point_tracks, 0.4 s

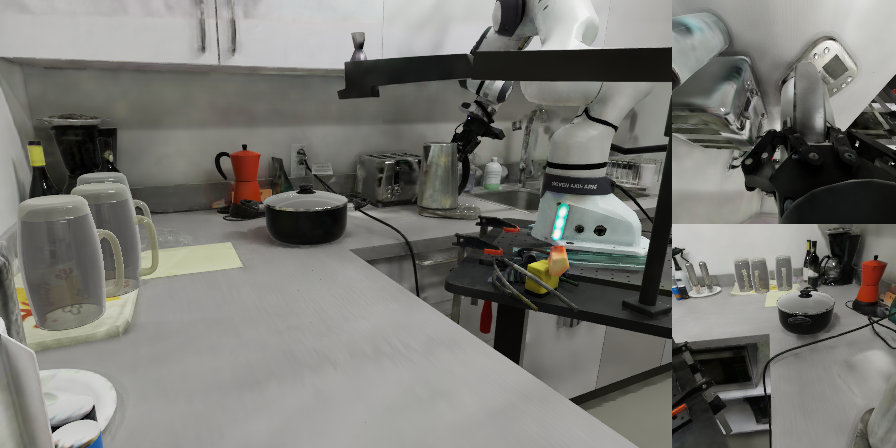R 429 -235 1591, -50 86 10, 35 30 -89, 50. Camera 373, 0 -97 -26
0: (471.5, 130.1, 1.580)
1: (448.5, 157.7, 1.622)
2: (459.8, 161.0, 1.560)

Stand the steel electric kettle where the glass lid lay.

0: (471.1, 130.5, 1.576)
1: (452.7, 159.7, 1.596)
2: (456.5, 160.6, 1.574)
